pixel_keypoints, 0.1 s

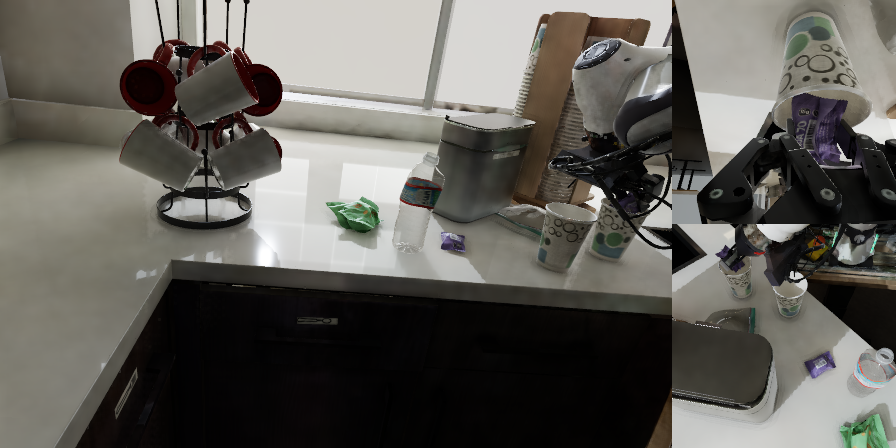R 595 -46 880, 53 65 54, -33 -42 84, 45. Camera 385, 11 -90 -41

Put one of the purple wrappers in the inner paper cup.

R782400503806473505780456500
